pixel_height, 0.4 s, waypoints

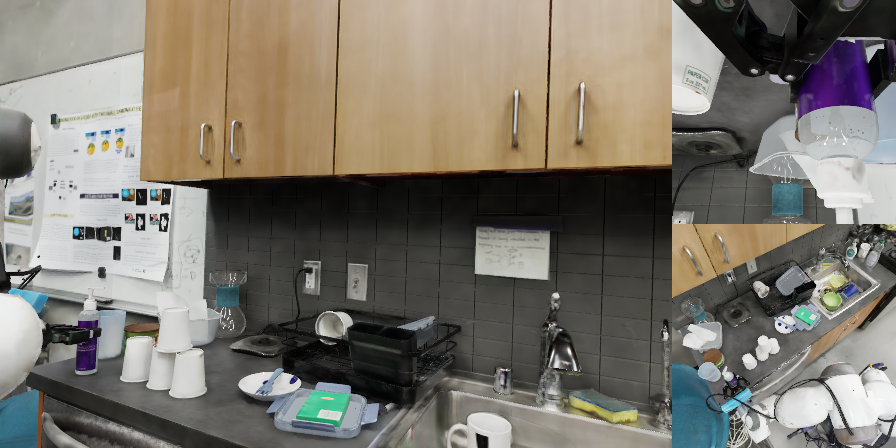R -602 279 1050, 47 11 88, -88 0 47, 47. Camera 381, 0 -1 100, 100 -3 0

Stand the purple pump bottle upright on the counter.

R090331102501500500460
